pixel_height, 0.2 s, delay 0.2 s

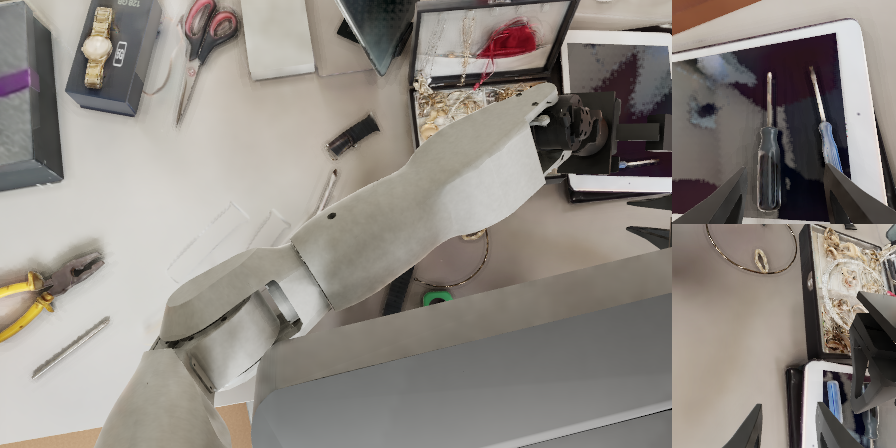R 383 884 188, -69 67 26, -3 -38 92, 31. L 367 924 303, 60 78 16, -5 24 -97, 47. Camera 992, 0 98 20, 100 0 0

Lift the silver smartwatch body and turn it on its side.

R637216108500500500501 L580150093502528509516
